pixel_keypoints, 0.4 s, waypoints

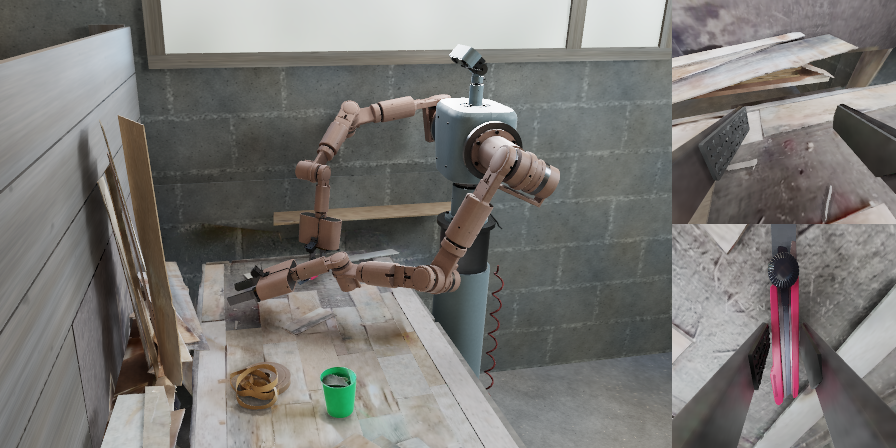R -65 153 2019, -8 97 24, -83 -20 52, 28. L -293 204 1778, -93 32 20, 8 -35 93, 82. Camera 870, 0 -94 -34

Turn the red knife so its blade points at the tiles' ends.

R486518499489571502480569495 L438585500405591502397616498
